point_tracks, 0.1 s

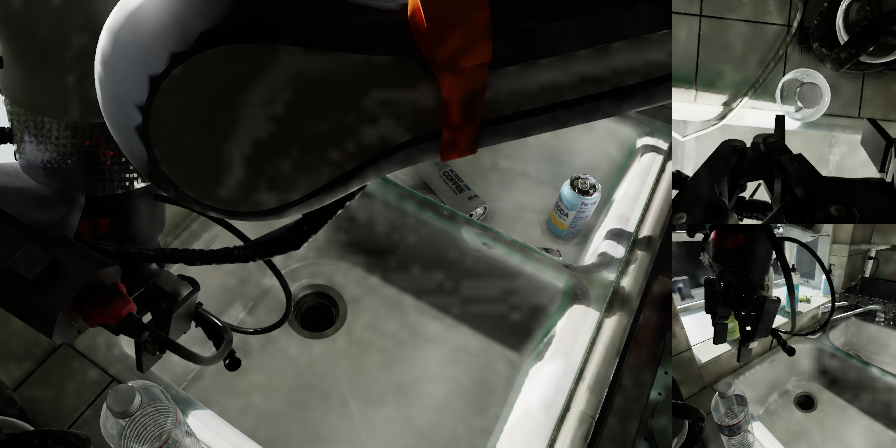R -170 90 437, -17 77 61, -87 -41 28, 59. Camera 668, 0 -60 -80
0: (105.8, 218.8, 0.364)
1: (158.0, 362.6, 0.426)
2: (81.6, 315.3, 0.448)

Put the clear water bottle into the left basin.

0: (95.7, 222.5, 0.360)
1: (153.7, 368.6, 0.420)
2: (74.3, 323.7, 0.442)
